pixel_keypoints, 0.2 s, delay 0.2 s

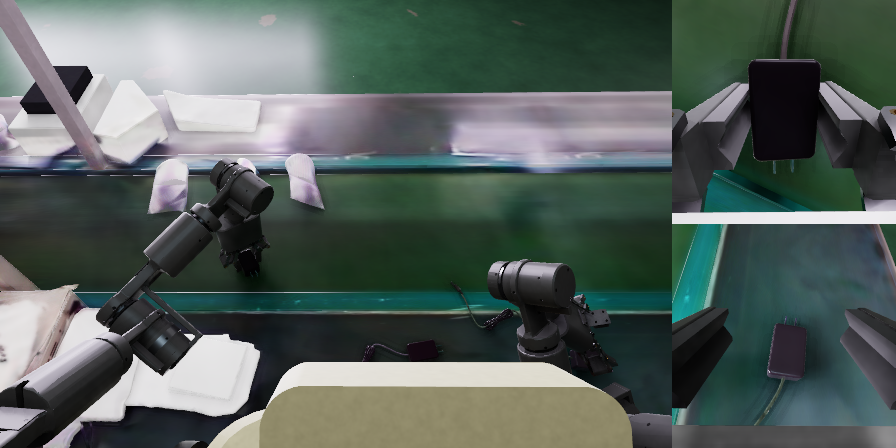R 506 225 820, 75 41 51, -2 79 -61, 70. L -217 91 1054, -6 53 84, 86 -41 32, 39. Camera 895, -2 -62 -79

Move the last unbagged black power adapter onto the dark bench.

R735648500755641502774713498 L405505443416543443408548455
